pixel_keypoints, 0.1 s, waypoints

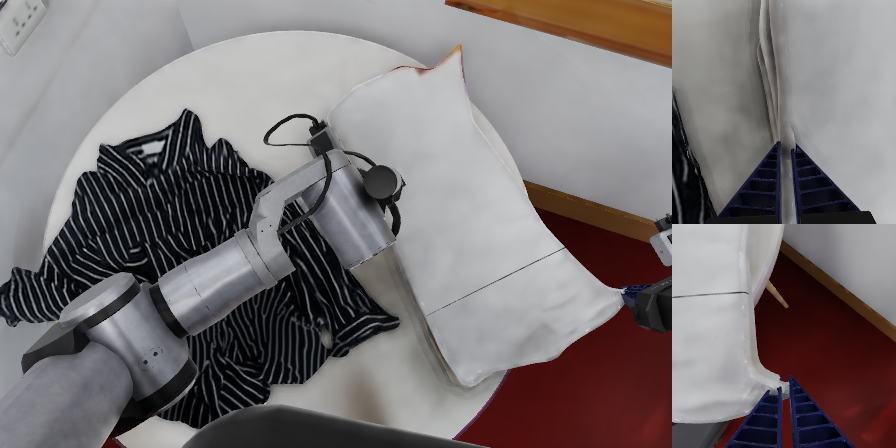R 424 99 867, -32 -8 94, 89 -35 28, 10. L 54 -42 913, 15 -13 98, 84 -50 -19, 12. Camera 906, 0 -34 -94

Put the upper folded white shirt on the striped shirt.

R865620455790597462801588459 L526458459540445466528454464
